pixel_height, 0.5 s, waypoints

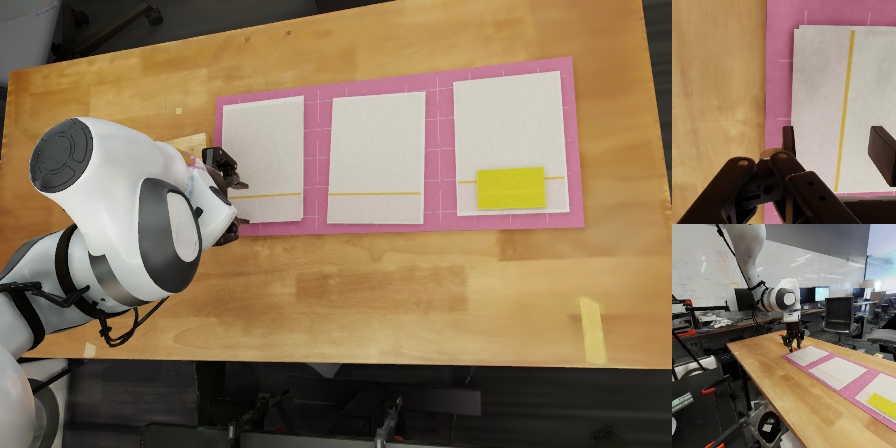R -331 640 142, -2 100 7, -3 -7 100, 50. Camera 706, -26 95 16, 97 26 0

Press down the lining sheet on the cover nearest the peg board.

R250210024504501498499
